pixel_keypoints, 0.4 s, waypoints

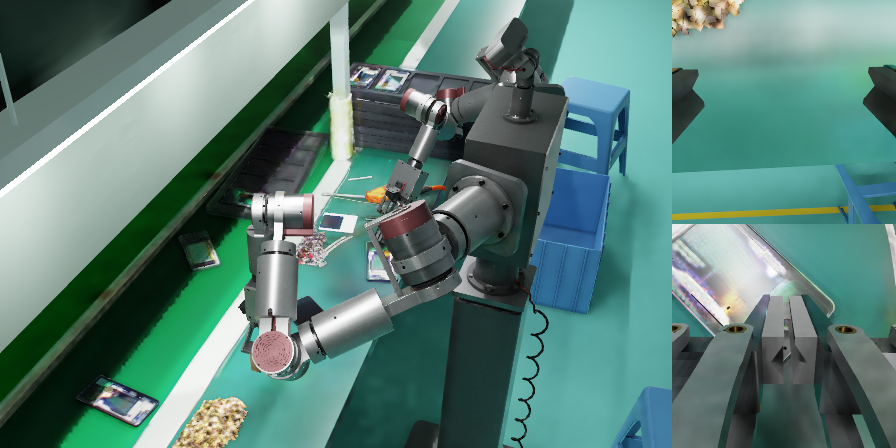R 121 30 2104, -40 90 16, -68 -41 61, 4. L -138 267 1616, 0 83 56, 37 -51 77, 82. Camera 1251, 0 -83 -56

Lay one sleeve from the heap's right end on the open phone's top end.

R564460502548523503543518501 L430629499
